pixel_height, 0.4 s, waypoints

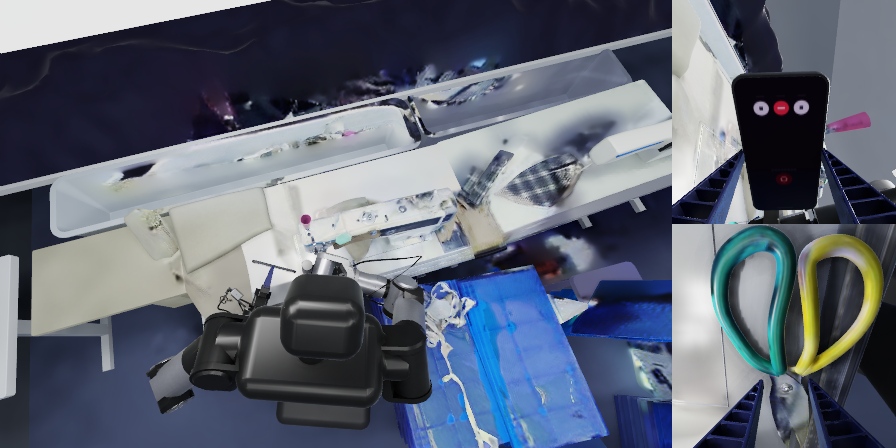R -55 1323 192, -2 100 2, 39 3 -92, 44. L -225 1172 230, 24 -10 97, 22 -96 -15, 74. Camera 1338, 1 95 33, 100 -1 0

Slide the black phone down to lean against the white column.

R319285027500500500502 L271269167500500500481
